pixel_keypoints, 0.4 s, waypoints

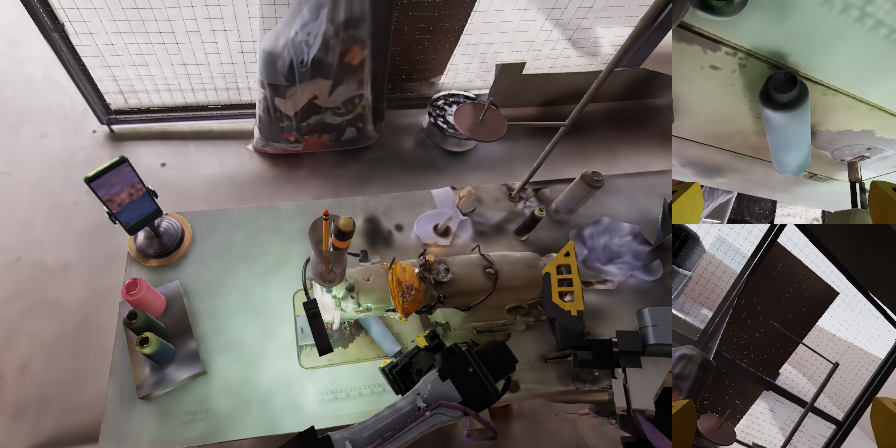R 235 21 303, -2 -98 20, 84 -13 -54, 76. L 134 252 748, -26 3 97, -82 51 -24, 70. Camera 852, 5 -51 -86

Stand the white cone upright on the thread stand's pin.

R824785502724547504872531495 L596721520546713516584668518
